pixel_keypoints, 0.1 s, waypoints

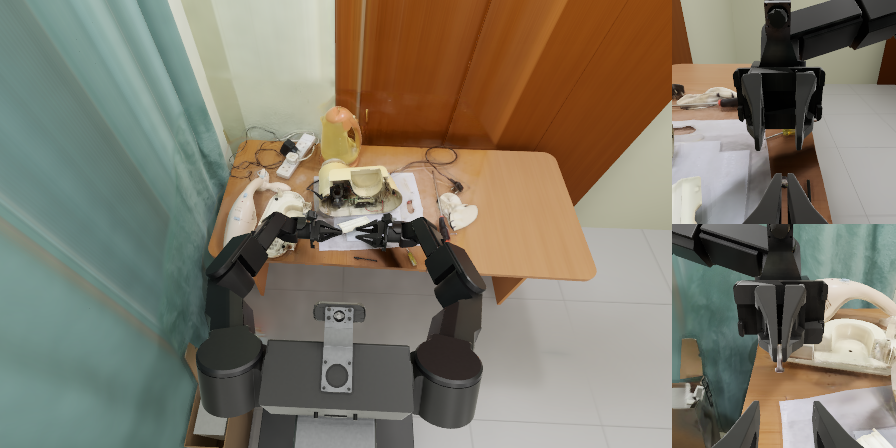R 77 31 1256, -100 -3 6, 5 -83 55, 29. L 8 28 1250, 100 5 -2, -5 84 -54, 3. Camera 1194, 0 -54 -84

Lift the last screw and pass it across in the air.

R570515493533522497534500502 L455505495490512506491507502
